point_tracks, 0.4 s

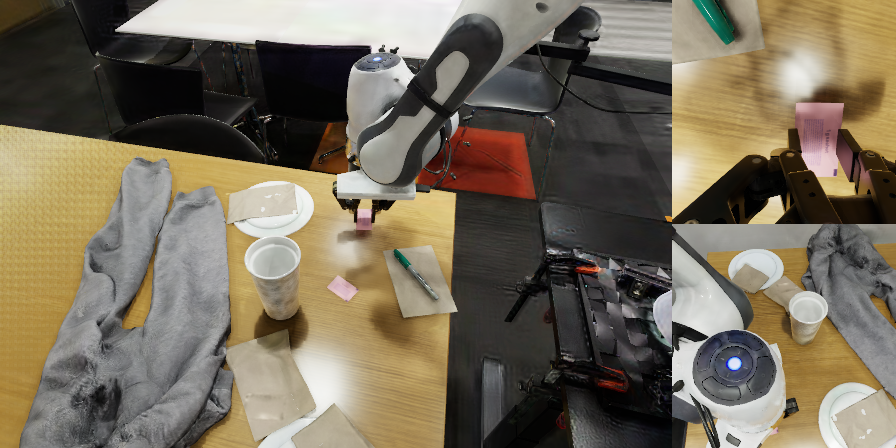R 60 -16 851, 0 67 74, -100 -2 2, 33. Camera 646, -1 -69 -73
0: (367.7, 173.6, 0.762)
1: (376.8, 216.8, 0.851)
2: (351.8, 216.3, 0.852)

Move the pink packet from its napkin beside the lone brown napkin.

0: (367.5, 178.9, 0.778)
1: (374.8, 222.2, 0.863)
2: (355.0, 221.3, 0.866)
